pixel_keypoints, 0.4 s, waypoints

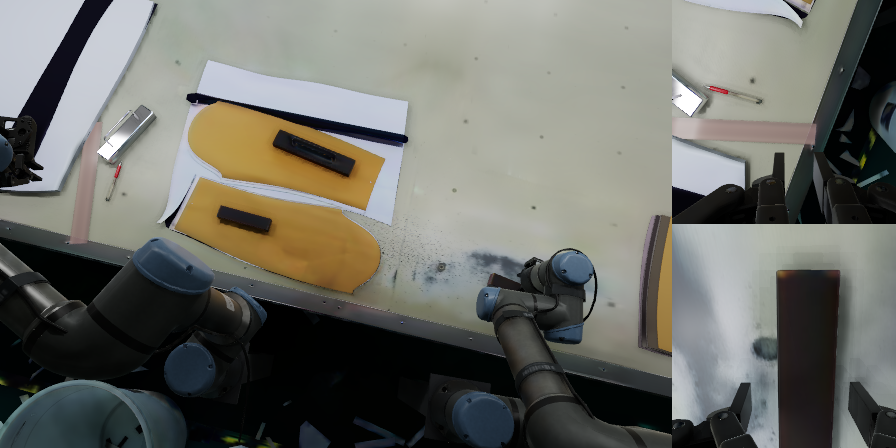R 509 180 1239, 0 28 96, -39 88 -26, 67. L -667 -114 978, 0 29 96, 10 95 -29, 21. Camera 1261, 0 -29 -96

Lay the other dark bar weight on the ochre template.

R698585502681589496678603508 L162387500201434501202413499
